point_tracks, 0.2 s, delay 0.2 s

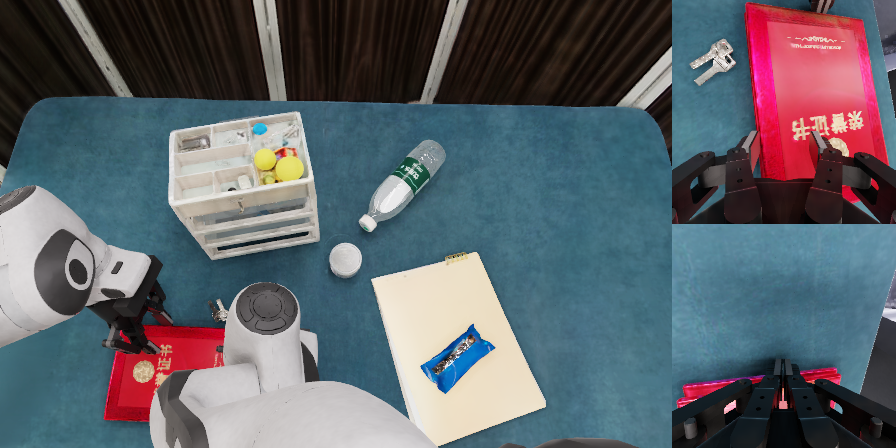R -150 268 787, -22 54 81, -1 83 -55, 2. L -307 187 800, 29 66 70, -17 75 -64, 45. Camera 857, 1 -36 -93
0: (253.0, 361.9, 0.689)
1: (248.2, 376.4, 0.793)
2: (246.8, 389.4, 0.781)
10: (113.8, 294.4, 0.716)
11: (149.2, 350.4, 0.780)
12: (164.8, 316.4, 0.821)

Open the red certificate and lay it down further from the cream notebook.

0: (254.0, 362.4, 0.701)
1: (249.0, 376.6, 0.804)
2: (247.7, 388.6, 0.793)
10: (104.2, 290.5, 0.680)
11: (136.0, 357.5, 0.728)
12: (156.2, 323.9, 0.775)
